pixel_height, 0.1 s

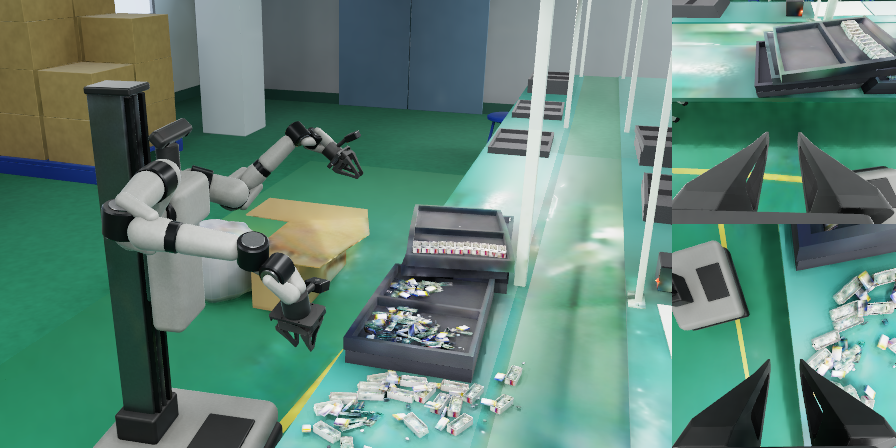R -68 756 1338, 12 96 24, 89 0 -46, 34. L 72 658 2282, 75 60 -28, -36 0 -93, 34. Base. Camera 875, 0 34 94, 100 0 0

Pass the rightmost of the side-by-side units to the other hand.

R304343119500500500499 L358174217500500500501 B508495502
